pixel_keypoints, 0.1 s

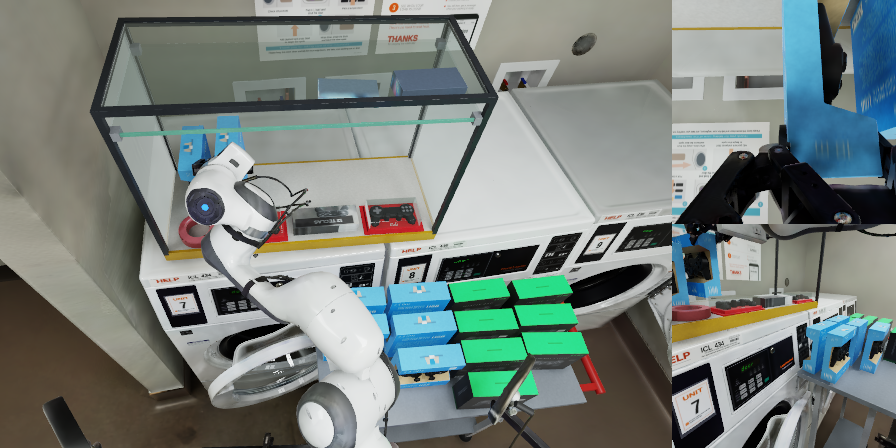R -275 -164 1064, -12 -39 91, -99 5 -11, 56. Camera 1028, 7 -58 -81

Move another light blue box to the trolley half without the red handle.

R383431455397409458382411461
